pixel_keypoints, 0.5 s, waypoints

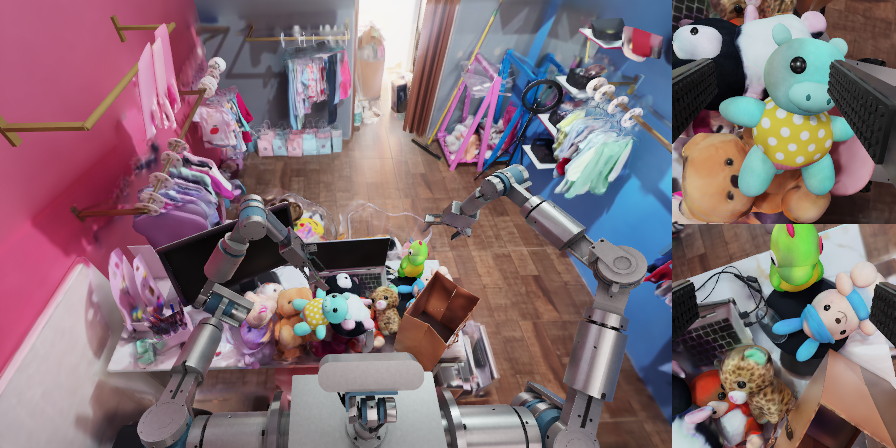R 357 35 1170, -10 35 93, 95 31 -2, 93. L -39 171 1039, 46 60 65, 18 66 -73, 67. Camera 1290, -1 -66 -75

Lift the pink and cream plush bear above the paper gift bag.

R615498503585508504618524502 L423575588443611609423591583
